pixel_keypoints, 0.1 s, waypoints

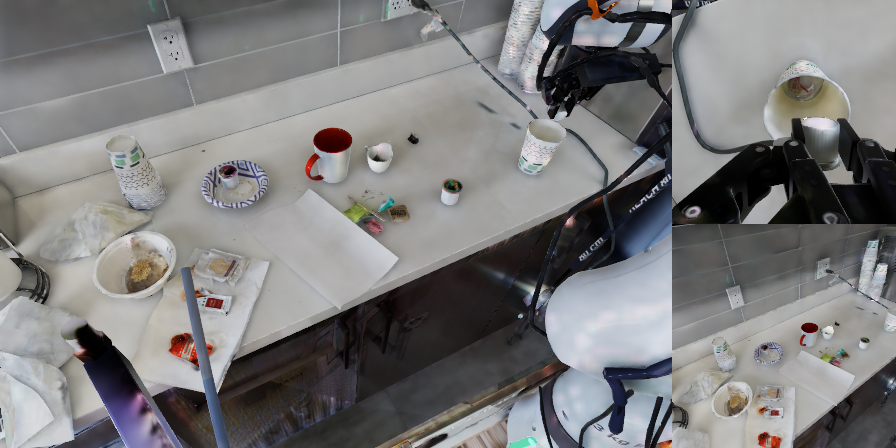R 482 -243 926, 6 55 83, -99 13 -2, 30. Camera 747, 0 -63 -78

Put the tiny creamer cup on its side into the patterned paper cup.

R734283550717349544709351544
